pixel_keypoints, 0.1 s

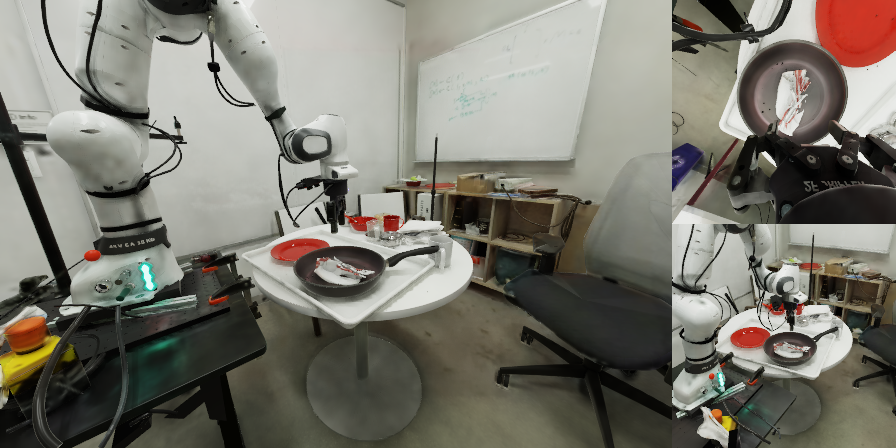R 8 16 790, 6 96 28, 27 -29 92, 87. Camera 414, -5 -96 -28

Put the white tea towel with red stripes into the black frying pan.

done
